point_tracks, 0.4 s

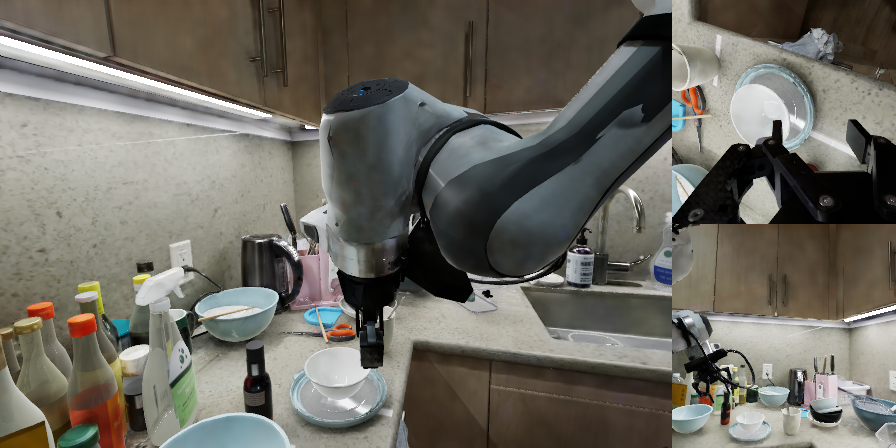R 47 170 468, 7 81 58, -2 58 -81, 60. Camera 585, -4 -99 -16
0: (368.3, 283.0, 0.399)
1: (367.5, 319.4, 0.501)
2: (370.8, 368.5, 0.435)

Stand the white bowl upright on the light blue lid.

0: (371.4, 287.3, 0.394)
1: (369.8, 322.5, 0.496)
2: (372.8, 372.6, 0.432)
